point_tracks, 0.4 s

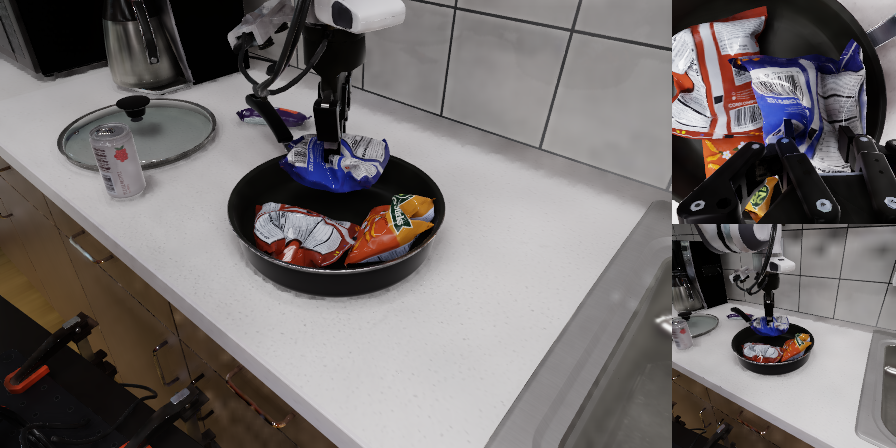R -1 -102 667, 0 80 60, 17 -59 79, 38. Camera 423, 0 -80 -60
0: (334.8, 58.0, 0.595)
1: (331.1, 158.3, 0.644)
2: (338.4, 137.7, 0.690)

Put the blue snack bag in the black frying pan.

0: (337.3, 73.3, 0.610)
1: (333.2, 170.1, 0.659)
2: (340.2, 149.5, 0.704)
